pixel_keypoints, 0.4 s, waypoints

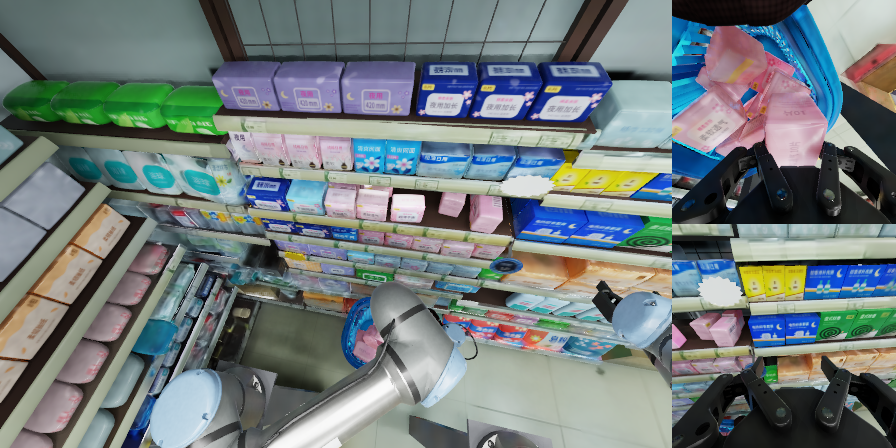R 625 140 577, 30 -51 81, 95 19 -24, 87. L 333 578 1103, -19 69 70, 54 67 -51, 64. Camera 764, -10 -55 -83

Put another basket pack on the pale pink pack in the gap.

R825666500756586501819606499 L597689445587712459579697441
